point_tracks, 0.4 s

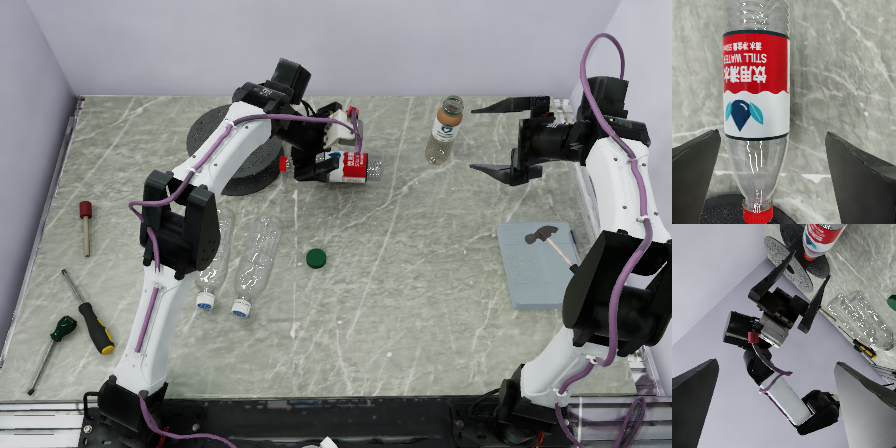R 245 -142 913, -65 -17 74, 3 97 25, 87. L -16 -128 1072, 66 28 69, -4 94 -34, 80. Camera 948, 2 -52 -86
0: (547.8, 144.1, 0.824)
1: (482.2, 107.3, 0.900)
2: (479.8, 171.0, 0.927)
10: (283.4, 135.7, 0.988)
11: (326.4, 182.5, 1.055)
12: (328.9, 137.2, 1.088)

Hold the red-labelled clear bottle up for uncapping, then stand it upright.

0: (548.1, 142.6, 0.819)
1: (482.5, 103.7, 0.892)
2: (481.7, 167.9, 0.926)
10: (283.8, 131.1, 0.993)
11: (328.8, 176.1, 1.059)
12: (331.7, 129.7, 1.087)
